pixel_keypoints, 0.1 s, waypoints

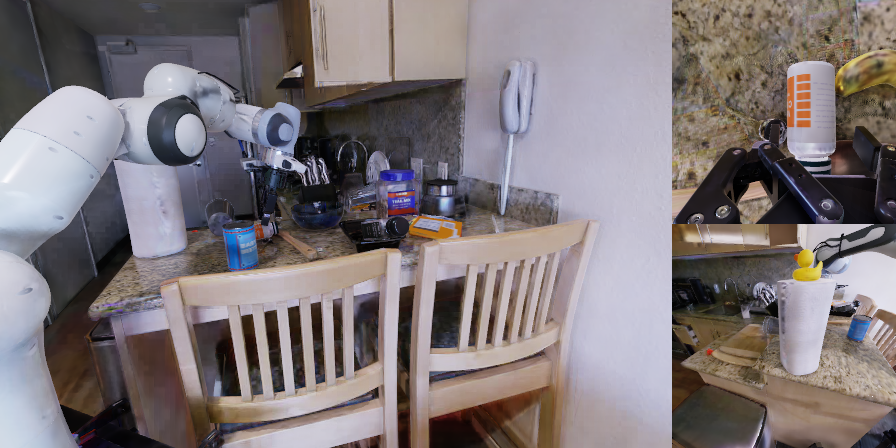R -222 -10 1082, -25 95 16, -30 -24 92, 68. Camera 330, -6 -96 -27

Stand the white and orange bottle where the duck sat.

R437445503430507498426496505
